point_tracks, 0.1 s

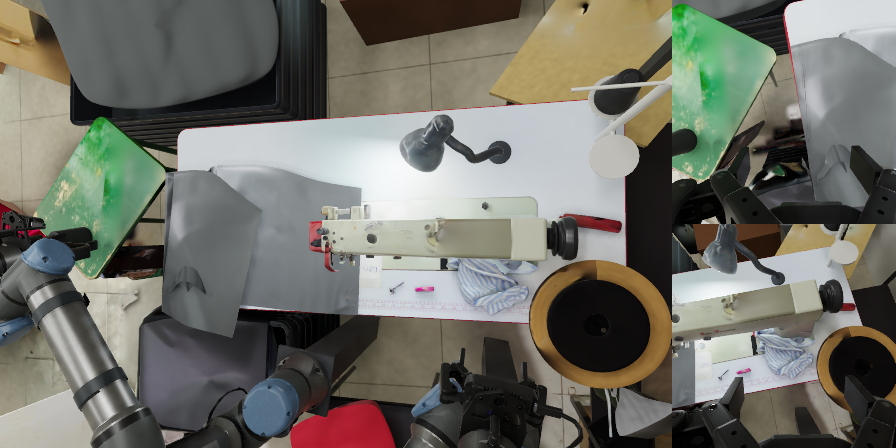R 250 215 759, 31 -45 84, 95 16 -26, 88. L -602 40 1124, 31 -19 93, 94 16 -28, 88. Camera 1218, -29 -2 -96
0: (489.9, 418.2, 0.659)
1: (458.2, 351.0, 0.773)
2: (528.2, 367.0, 0.745)
10: (35.7, 253.4, 1.013)
11: (99.7, 244.9, 1.109)
12: (63.7, 237.0, 1.140)

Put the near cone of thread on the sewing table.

10: (20.6, 249.5, 1.053)
11: (83.7, 244.4, 1.150)
12: (49.4, 236.7, 1.181)
